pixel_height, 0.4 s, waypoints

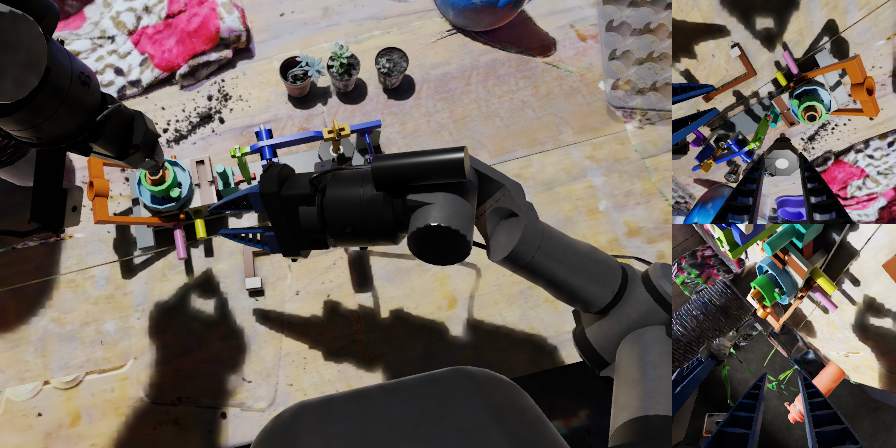R -141 663 220, -92 38 7, 25 73 -63, 31. L -228 607 286, 18 98 8, -94 15 31, 31. Camera 841, 0 95 31, 100 0 0

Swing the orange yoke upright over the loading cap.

R195228157539500464495 L129141225490493519469
